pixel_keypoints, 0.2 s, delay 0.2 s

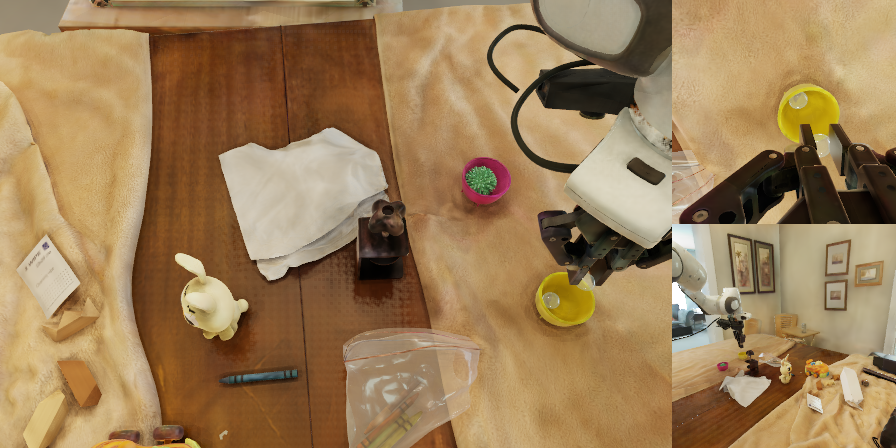R 249 46 478, 8 55 83, 99 3 -11, 18. Camera 545, 0 -45 -89

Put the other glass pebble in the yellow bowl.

R800463509736568505757570509
